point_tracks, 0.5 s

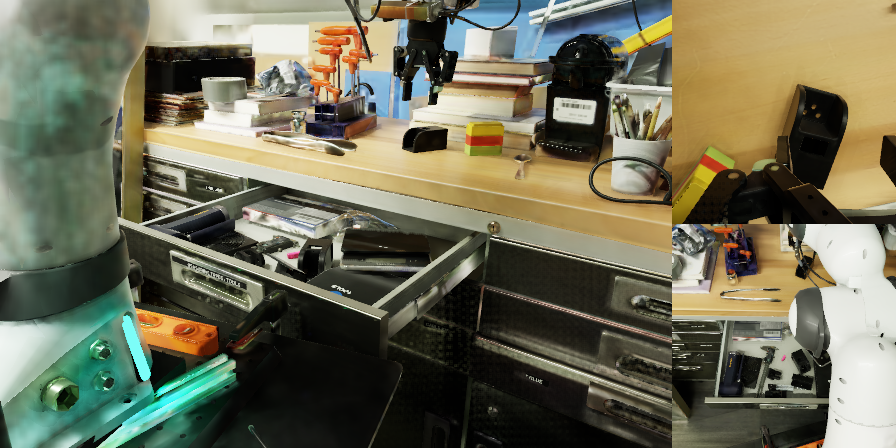R 166 -248 1043, -5 93 35, -68 -29 68, 63. Camera 584, 0 -94 -35
0: (426.2, 35.4, 1.001)
1: (436.1, 102.2, 1.015)
2: (403.6, 96.7, 1.071)

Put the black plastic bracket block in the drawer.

0: (432.4, 37.6, 1.016)
1: (442.2, 103.1, 1.026)
2: (415.5, 98.4, 1.092)
